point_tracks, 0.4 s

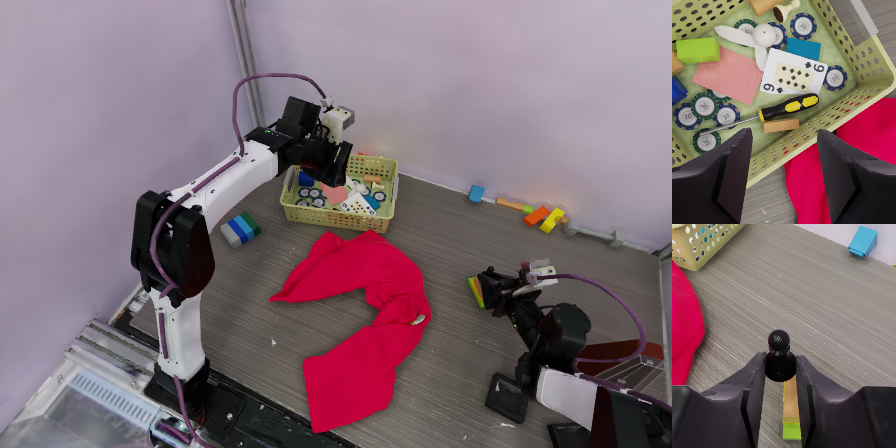R 326 113 778, -25 -72 65, 97 -19 15, 24. L -4 -117 851, 54 -4 84, 75 48 -46, 50. Camera 803, 0 -58 -82
0: (520.8, 327.5, 0.700)
1: (479.2, 278.9, 0.774)
2: (497.7, 274.4, 0.781)
10: (302.6, 169.3, 0.750)
11: (345.9, 180.3, 0.835)
12: (323.5, 167.8, 0.867)

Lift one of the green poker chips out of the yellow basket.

0: (519.0, 331.2, 0.720)
1: (482.3, 281.5, 0.793)
2: (498.1, 278.4, 0.798)
10: (304.1, 159.7, 0.784)
11: (332.3, 164.1, 0.894)
12: (305.2, 159.3, 0.907)
